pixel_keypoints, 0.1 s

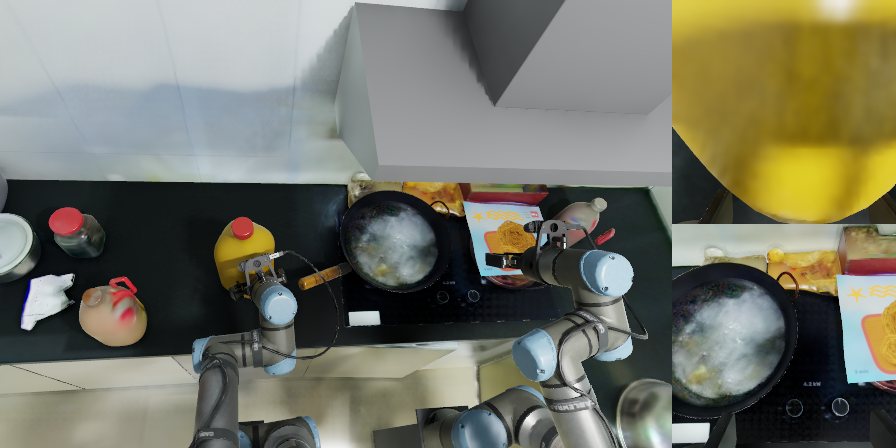R 405 79 1015, -18 -3 98, 98 1 18, 88. L -230 153 1184, -35 -9 93, 90 -31 31, 88. Camera 1292, 14 -46 -87

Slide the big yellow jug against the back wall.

L426593501436569501399589501
